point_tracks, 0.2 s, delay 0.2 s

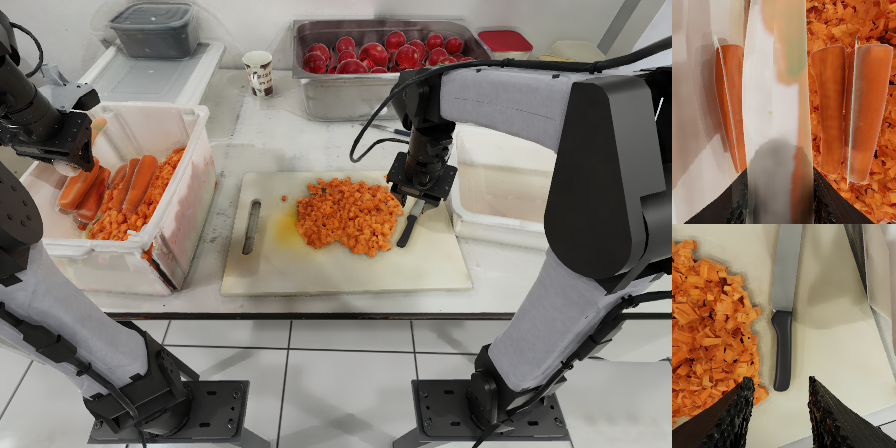R 145 -37 619, 6 52 85, 91 33 -26, 37. L -414 -98 536, -13 41 91, 99 12 9, 30. Camera 562, 1 -61 -79
0: (425.5, 159.7, 0.516)
1: (399.8, 199.2, 0.626)
2: (429.6, 208.8, 0.611)
10: (24.1, 109.6, 0.428)
11: (94.3, 165.2, 0.538)
12: (61.2, 161.1, 0.534)

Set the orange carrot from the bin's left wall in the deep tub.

0: (422.9, 169.6, 0.531)
1: (398.4, 206.3, 0.641)
2: (426.9, 215.7, 0.627)
10: (34.9, 122.3, 0.442)
11: (91.6, 172.6, 0.552)
12: (78.8, 171.1, 0.550)
